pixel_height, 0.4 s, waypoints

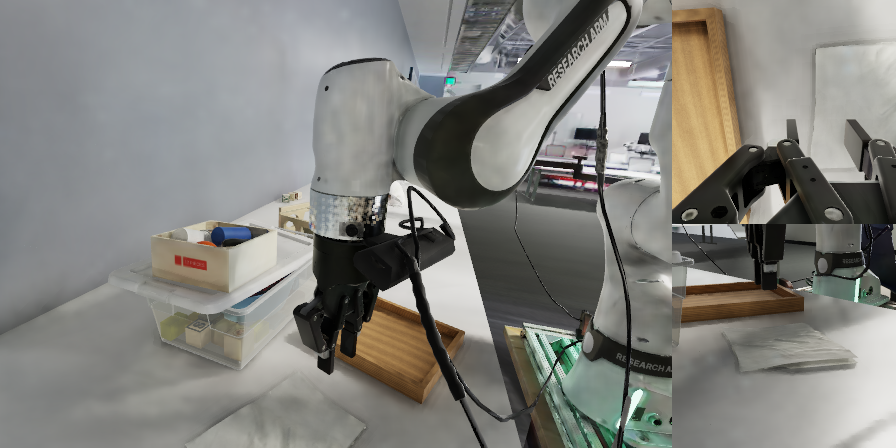R 24 294 381, 2 100 -1, -65 0 -76, 40. Camera 368, 2 30 95, 100 -8 0

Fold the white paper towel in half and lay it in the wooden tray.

R334372051501501502500
